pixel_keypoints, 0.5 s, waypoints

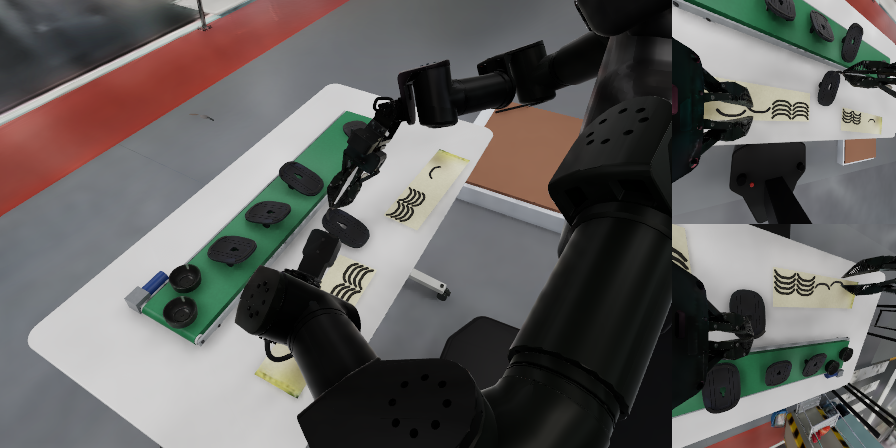R -4 -46 1053, -50 76 42, -78 -60 15, 4. L -21 181 858, 21 27 94, 90 32 -30, 19. Camera 799, 0 -70 -72

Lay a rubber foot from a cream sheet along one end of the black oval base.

R523415511499479511494473510 L468637504497657498477643503
